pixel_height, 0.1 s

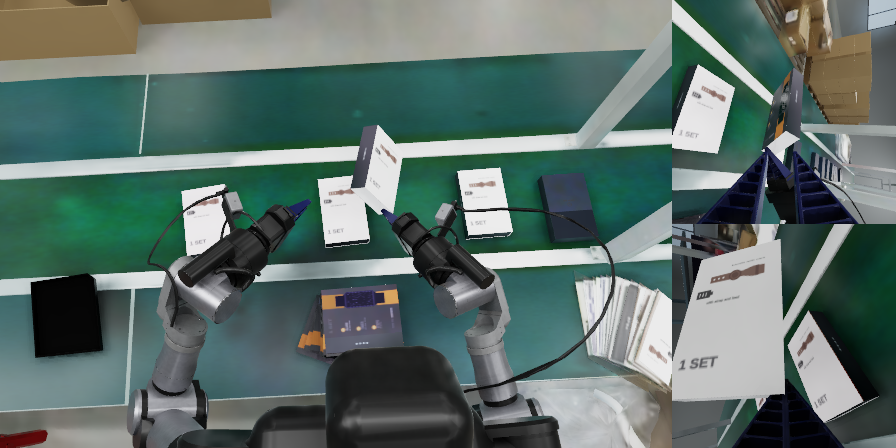R 96 1131 428, -46 41 78, 39 89 -24, 1. L -78 1003 395, 54 41 73, 41 -89 20, 25. Camera 1281, -1 94 33, 100 1 0

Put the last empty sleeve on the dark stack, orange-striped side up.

R372208165498507526499 L324197285495499474501
